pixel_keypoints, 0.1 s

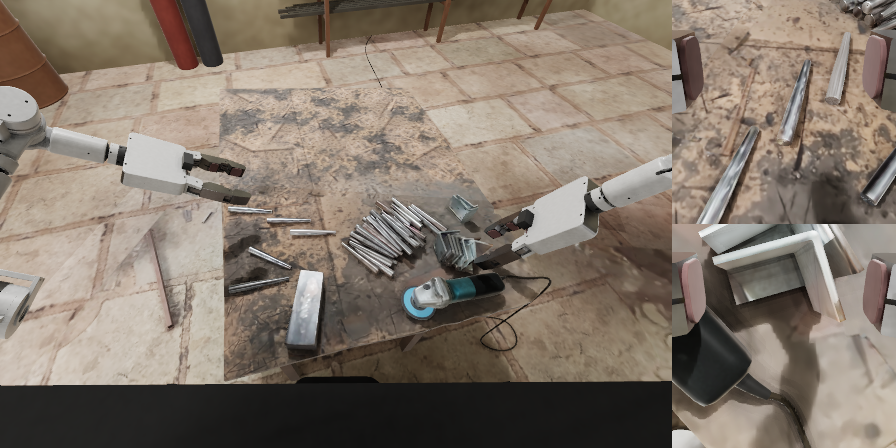R 430 68 832, -31 39 87, 53 -69 50, 101. L -271 -115 847, 78 14 61, 29 78 -56, 102. Base. Camera 812, 0 -59 -81

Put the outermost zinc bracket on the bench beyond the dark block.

R685513503 L364426500410464500406420500 B500500500
